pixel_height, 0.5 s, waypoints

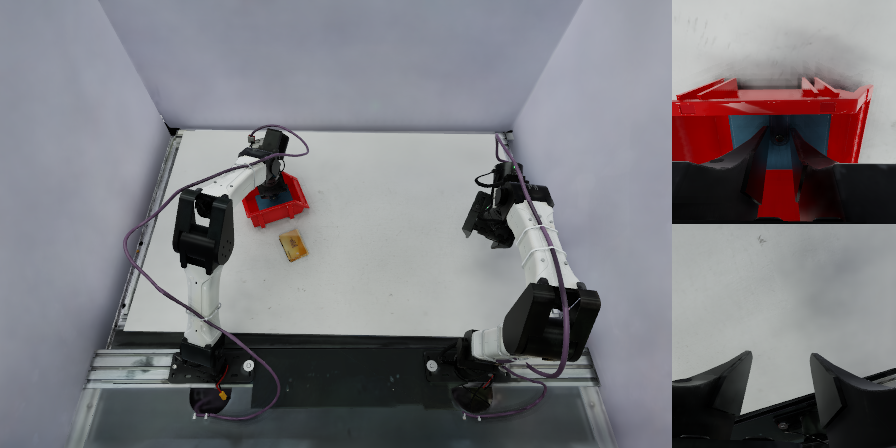R 362 809 445, 16 93 32, 89 0 -45, 60. L -190 898 646, -18 87 46, 93 0 36, 20. Camera 946, 0 86 51, 100 0 0

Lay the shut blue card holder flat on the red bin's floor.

R482238138500500500501 L272197035498500501515
